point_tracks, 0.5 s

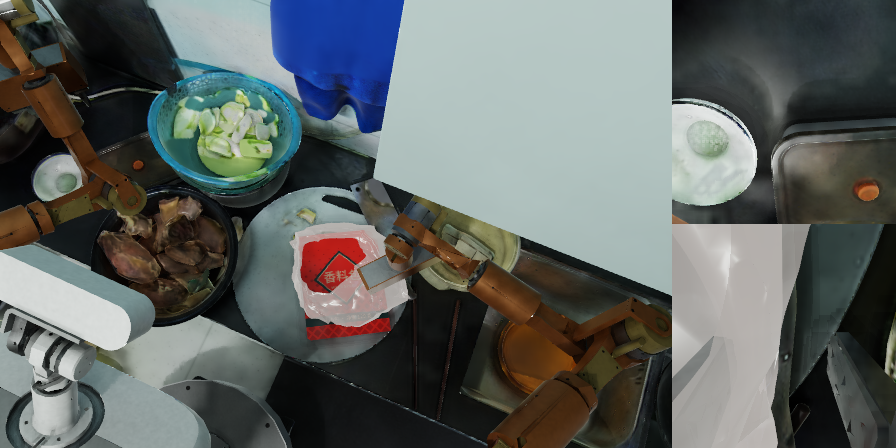R 137 101 1067, 15 23 96, 90 -44 -3, 30. L -550 -235 1041, 0 29 96, 93 -34 10, 84. Camera 1074, 0 -30 -95
0: (400.8, 263.4, 0.952)
1: (391.3, 278.1, 1.068)
2: (413.1, 267.4, 1.067)
10: (30.1, 74.4, 0.926)
11: (89.3, 99.9, 1.046)
12: (38.6, 116.3, 1.035)

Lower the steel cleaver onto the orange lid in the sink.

0: (400.6, 263.1, 0.955)
1: (391.0, 277.5, 1.071)
2: (412.6, 267.0, 1.070)
10: (30.0, 74.4, 0.926)
11: (89.3, 100.0, 1.046)
12: (38.6, 116.4, 1.035)
